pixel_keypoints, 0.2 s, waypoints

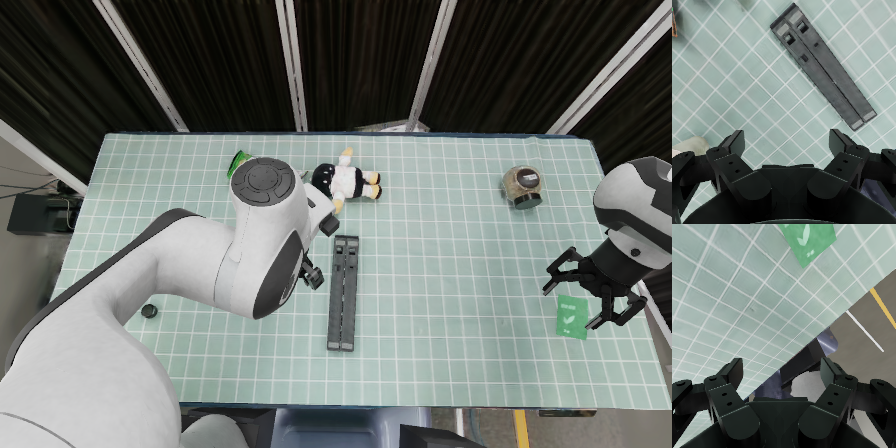R 433 154 673, -28 73 62, 63 62 -46, 77. L -82 78 694, -1 38 92, 72 64 -26, 85. Camera 852, 0 -39 -92

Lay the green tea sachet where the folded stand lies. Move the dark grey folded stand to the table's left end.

R779549625717605566770642591 L483538595509579589462553570
